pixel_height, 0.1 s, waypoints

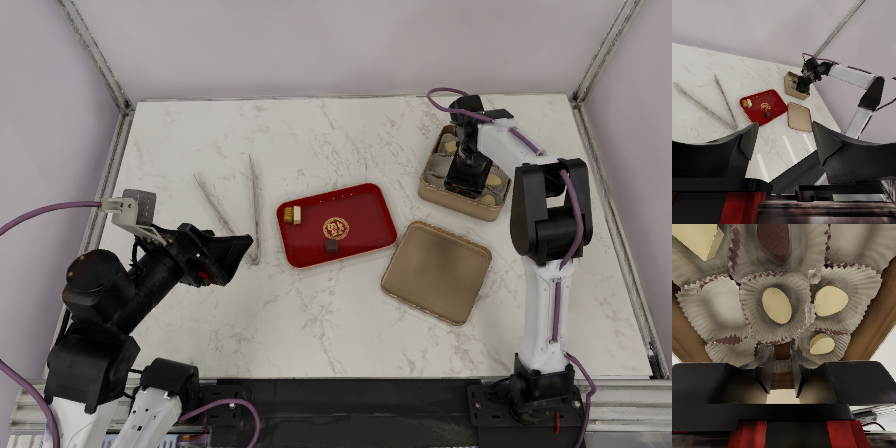R 253 931 612, 14 96 22, 91 -3 -41, 26. L -185 643 354, 51 13 85, 77 -50 -39, 87. Camera 955, -2 86 50, 100 3 0

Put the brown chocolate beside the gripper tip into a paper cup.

R465181065510501502499 L222237311500500499500
